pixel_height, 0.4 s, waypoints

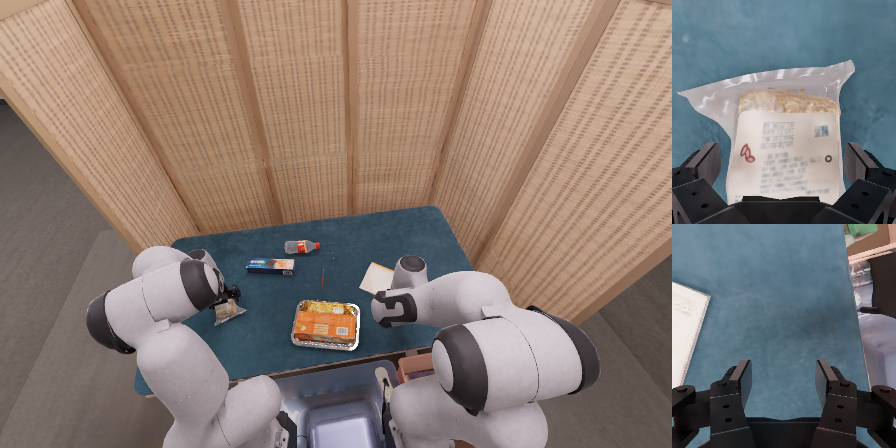R 194 1020 454, 0 100 -1, -10 -1 -99, 45. L -479 1089 537, -1 100 -1, -95 -1 -30, 85. Camera 1131, -2 75 66, 100 3 0

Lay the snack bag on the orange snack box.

R397315111500500500499 L225304043500500500481
